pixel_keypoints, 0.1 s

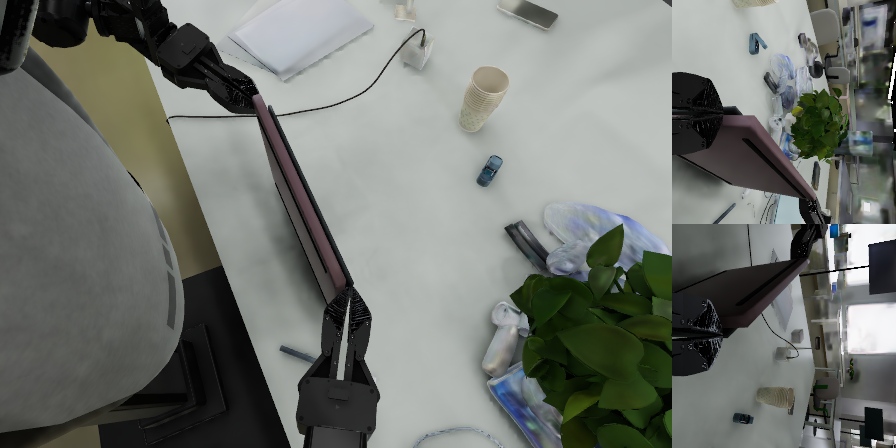R 18 92 489, 13 -77 63, 99 13 -5, 0. L -127 -190 618, 82 57 7, -51 79 -34, 0. Camera 706, 0 -40 -92

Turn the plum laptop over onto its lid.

R507744507509599506525601506 L365264496423337490431324490
